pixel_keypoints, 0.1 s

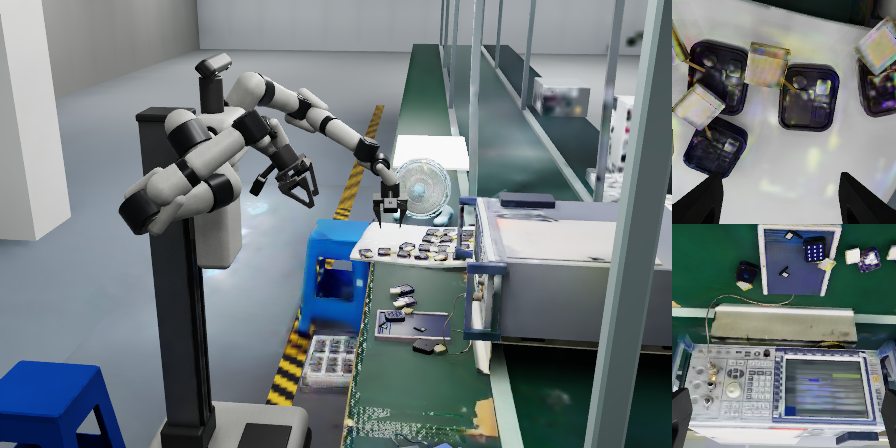R -56 -62 1601, 56 80 23, 8 -33 94, 89. L 164 2 2117, 3 94 34, -100 0 7, 54. Camera 828, 0 -94 -34

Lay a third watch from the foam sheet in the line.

L551461510537516509563517511
